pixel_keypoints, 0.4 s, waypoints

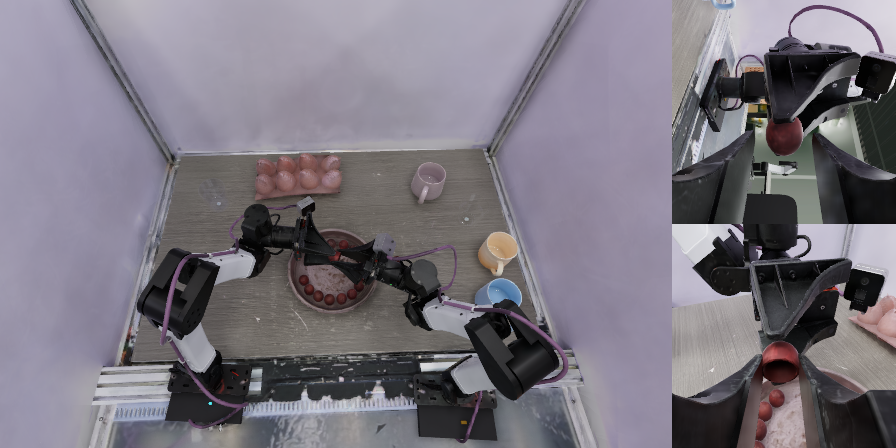R 7 80 857, -92 -38 2, 35 -81 47, 30. L -14 73 868, 100 9 -3, 1 -51 -86, 49. Camera 1002, 0 -50 -86

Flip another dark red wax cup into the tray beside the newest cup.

R549580499499562502507539498 L445538499494537512494549487
